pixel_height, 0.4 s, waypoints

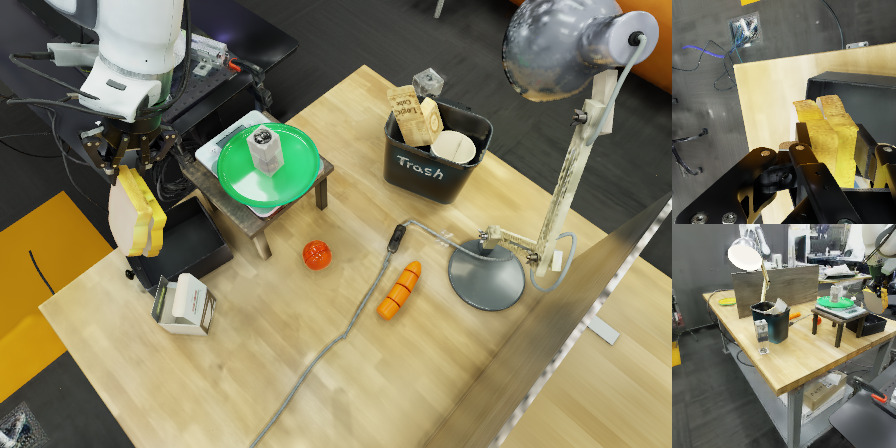R -339 581 389, -40 88 -26, 72 48 50, 35. Camera 805, 0 89 46, 100 0 0

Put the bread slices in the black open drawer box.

R135188191499499499465
